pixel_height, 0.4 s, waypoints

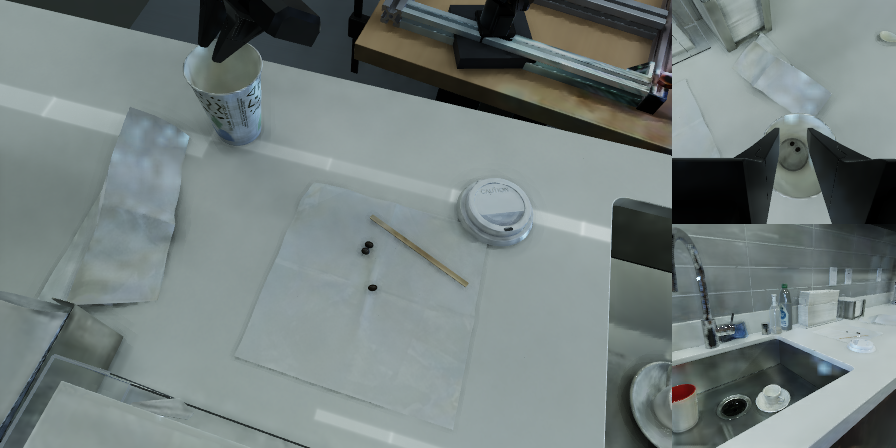R -121 364 398, -50 77 -39, -62 0 79, 24. Camera 516, 1 89 46, 100 -2 0

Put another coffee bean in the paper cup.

R265134116501479499501
